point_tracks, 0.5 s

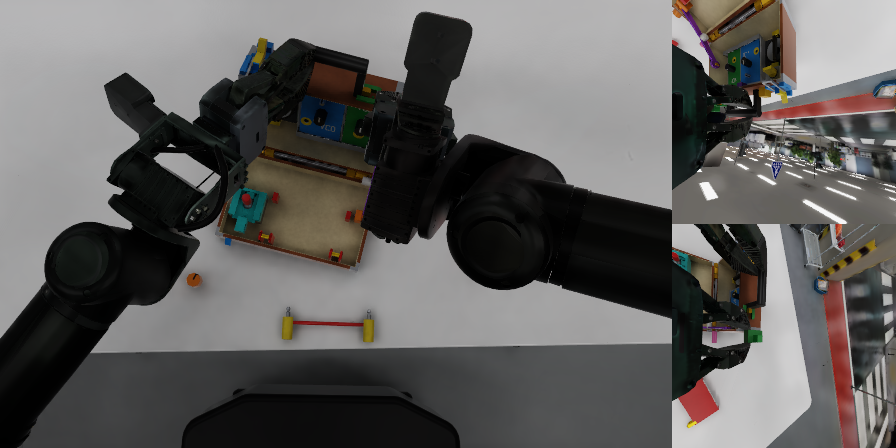R 93 -146 700, 15 -44 88, 97 25 -4, 27. L -31 -199 694, 56 -66 50, 12 -53 -84, 18. Camera 843, 2 -17 -98
0: (408.9, 134.2, 0.594)
1: (393.5, 99.2, 0.701)
2: (431.4, 108.5, 0.699)
10: (246.5, 114.6, 0.634)
11: (311.8, 45.8, 0.678)
12: (309.1, 69.9, 0.709)

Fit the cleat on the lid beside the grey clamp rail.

0: (408.9, 134.6, 0.594)
1: (404.4, 102.1, 0.701)
2: (420.5, 106.0, 0.700)
10: (234.2, 110.1, 0.634)
11: (298.4, 46.7, 0.686)
12: (297.2, 59.6, 0.703)
